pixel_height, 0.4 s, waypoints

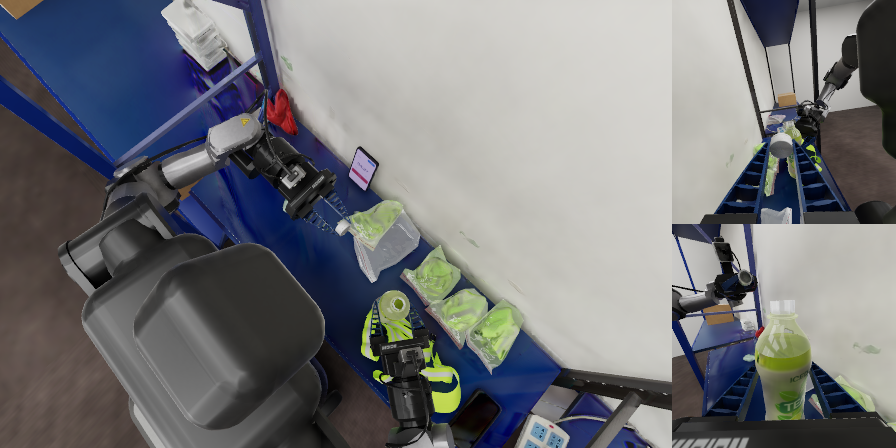R 124 881 72, -16 3 99, 99 0 16, 65. L 9 746 215, 68 -8 -73, -71 15 -69, 29. Camera 1104, 0 96 28, 100 0 0

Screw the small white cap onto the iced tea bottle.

R360285205500469500459 L341225358500500500471
